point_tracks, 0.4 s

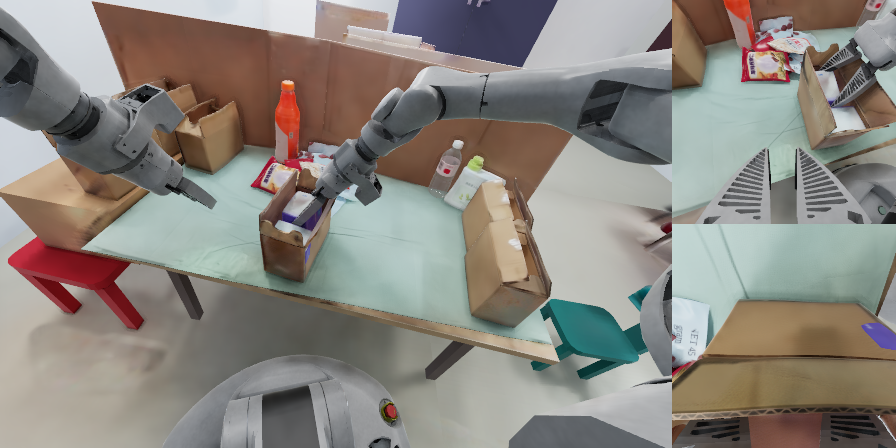R -83 -37 719, -60 47 64, -27 64 -72, 103. L -267 -50 538, 12 30 95, 89 38 -24, 34. Base. Head -15 45. Camera 603, 12 -72 -69
0: (331.6, 184.4, 0.642)
1: (312.4, 196.9, 0.764)
2: (296.1, 224.9, 0.675)
10: (156.1, 169.2, 0.425)
11: (212.2, 203.7, 0.532)
12: (191.1, 194.0, 0.544)
base: (0.000, 0.000, 0.000)
head: (-0.255, 0.780)

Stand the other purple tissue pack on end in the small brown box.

0: (331.3, 186.0, 0.646)
1: (313.1, 196.9, 0.773)
2: (294.8, 228.2, 0.673)
10: (156.1, 169.3, 0.424)
11: (212.3, 203.7, 0.532)
12: (191.0, 193.9, 0.544)
head: (-0.255, 0.777)
